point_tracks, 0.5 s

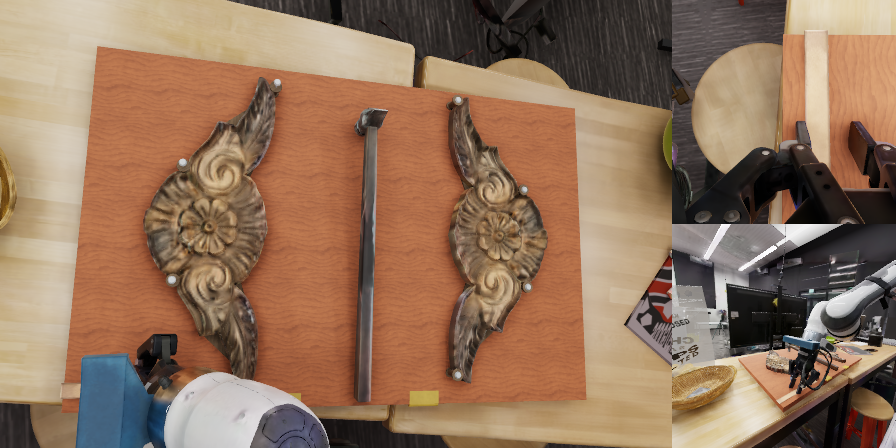R -246 198 623, -63 9 77, 4 -99 15, 35. Camera 732, 24 -13 -96
0: (172.7, 403.1, 0.531)
1: (133.1, 409.0, 0.619)
2: (137.4, 362.4, 0.627)

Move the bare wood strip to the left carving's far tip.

0: (173.0, 402.1, 0.530)
1: (134.4, 392.7, 0.621)
2: (136.0, 375.7, 0.624)
